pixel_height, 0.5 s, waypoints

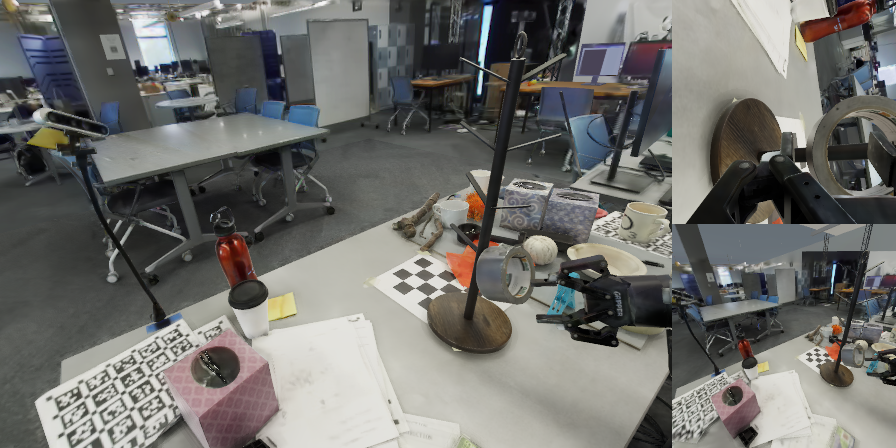R 320 392 430, -85 32 41, -15 -91 39, 58. Camera 539, -3 46 89, 100 6 0

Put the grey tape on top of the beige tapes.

R514298127498500499499
